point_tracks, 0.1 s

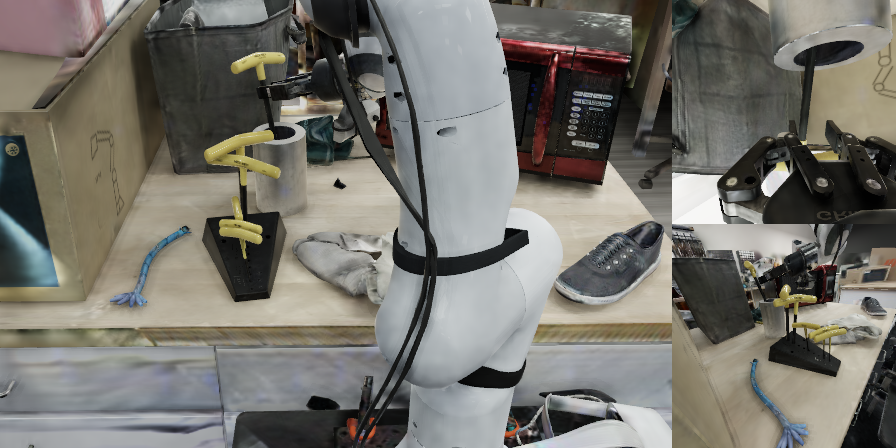R -120 -247 1261, -84 3 54, -49 38 -79, 40. Camera 687, 0 -85 -53
0: (325.1, 80.7, 1.196)
1: (279.9, 86.4, 1.284)
2: (261.6, 93.6, 1.237)

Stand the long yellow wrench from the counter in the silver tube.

0: (331.4, 79.3, 1.190)
1: (285.5, 85.4, 1.278)
2: (267.4, 92.4, 1.231)
